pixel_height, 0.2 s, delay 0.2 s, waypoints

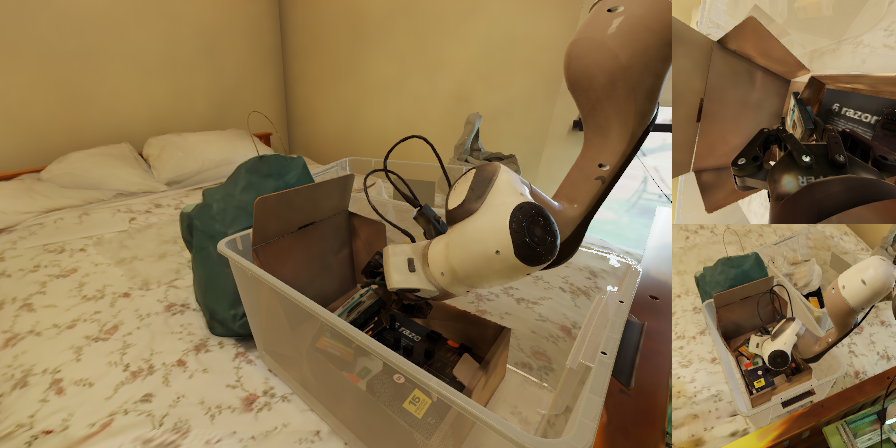R 76 392 518, -40 68 61, 68 66 -30, 54. Camera 441, 0 42 91, 100 1 0

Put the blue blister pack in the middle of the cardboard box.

R377293052500500500460
